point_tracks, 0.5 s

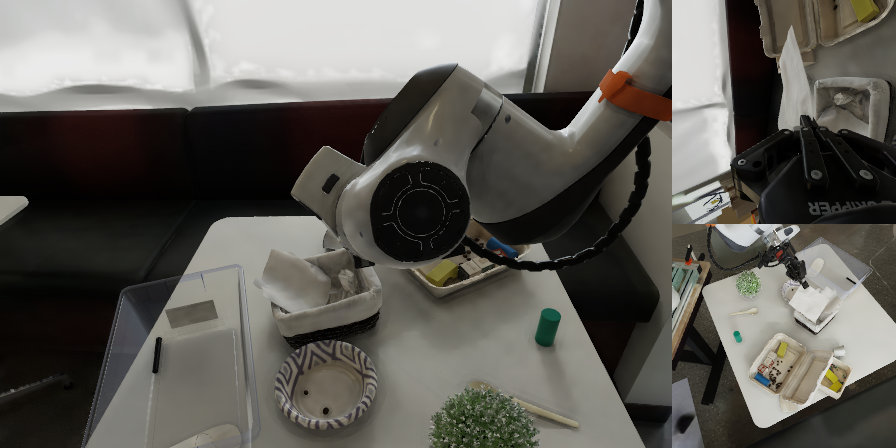R 20 -5 638, -11 1 99, 16 99 1, 4. Camera 581, -8 -83 -56
0: (363.6, 219.0, 0.519)
1: (348.3, 212.3, 0.638)
2: (350.9, 228.6, 0.638)

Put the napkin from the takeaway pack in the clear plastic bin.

0: (287.3, 239.7, 0.498)
1: (288.2, 234.4, 0.617)
2: (290.6, 248.3, 0.617)
